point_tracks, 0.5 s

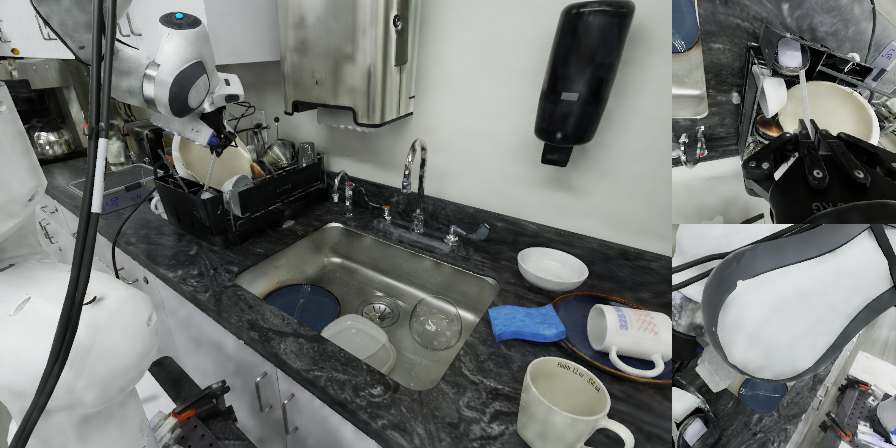R -307 -189 914, -11 48 87, -90 -42 11, 10. Camera 507, -2 -89 -46
0: (206.7, 115.7, 0.810)
1: (221.4, 152.7, 0.913)
2: (211.4, 148.1, 0.916)

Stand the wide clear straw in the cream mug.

0: (211.5, 95.4, 0.796)
1: (223.5, 134.9, 0.899)
2: (216.6, 131.7, 0.901)
